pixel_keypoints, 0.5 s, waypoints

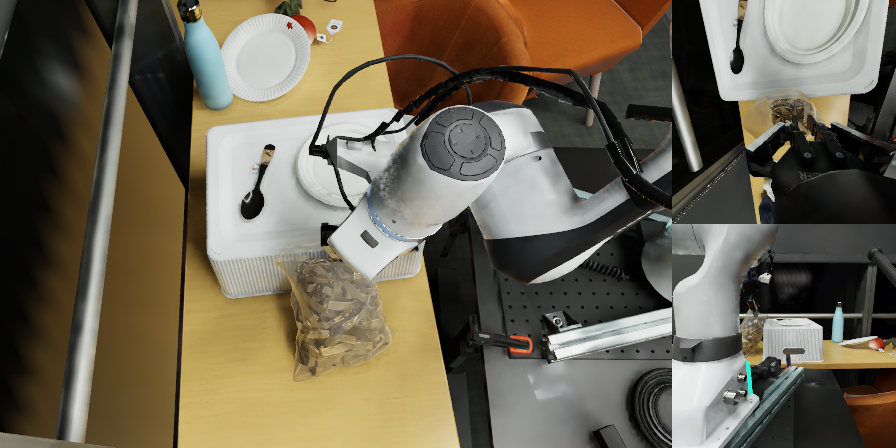R 26 46 726, -24 33 91, 97 6 23, 25. Camera 879, -1 -46 -89

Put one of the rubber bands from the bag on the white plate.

R527525536495554537520556533
